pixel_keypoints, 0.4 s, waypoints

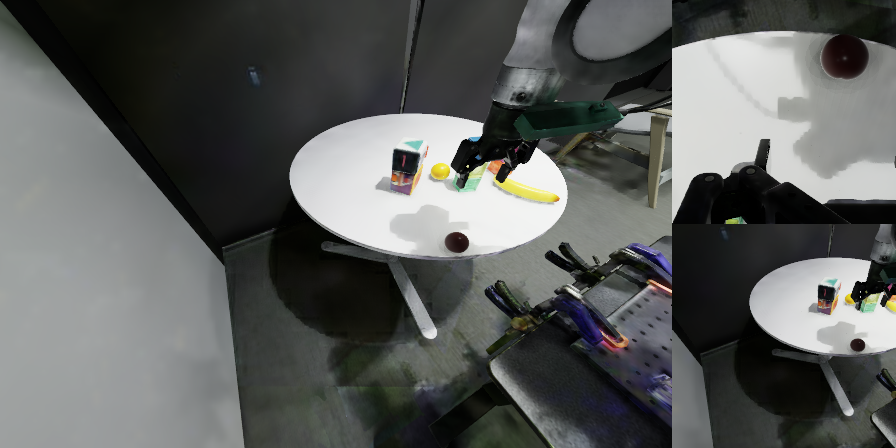R 319 -88 469, 8 71 70, -99 15 -4, 88. Camera 455, -8 -70 -71

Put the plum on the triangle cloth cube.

R655424499654488502609500500
